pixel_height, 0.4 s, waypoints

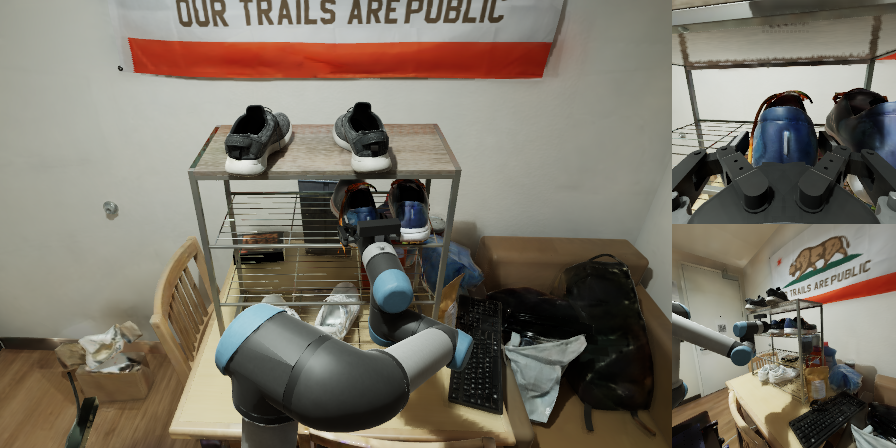R 67 598 959, -16 0 99, 99 1 16, 85. Camera 1090, 0 54 84, 100 0 0

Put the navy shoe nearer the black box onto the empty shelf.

R362215491500501500460
